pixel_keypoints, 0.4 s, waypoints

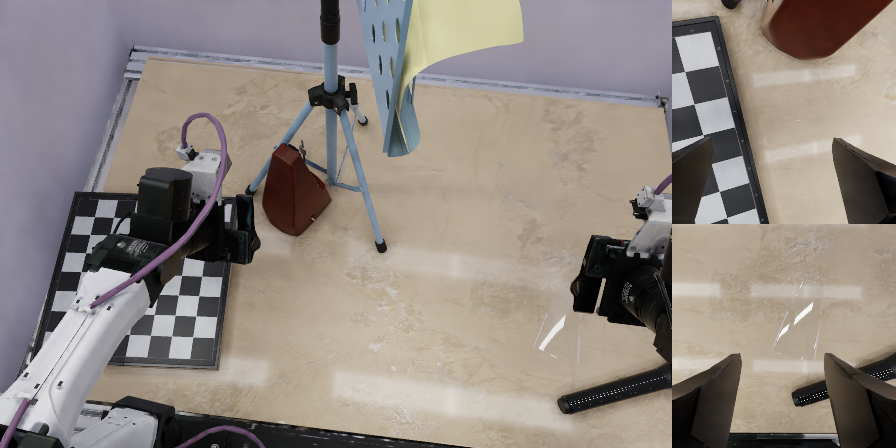R 360 85 727, 6 -27 96, 99 11 -3, 62. L -172 19 855, 30 -24 93, 95 14 -27, 87. Camera 918, 0 -41 -91

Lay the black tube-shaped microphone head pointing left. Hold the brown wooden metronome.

R804681523751609523807642510 L365513464441483460380450457
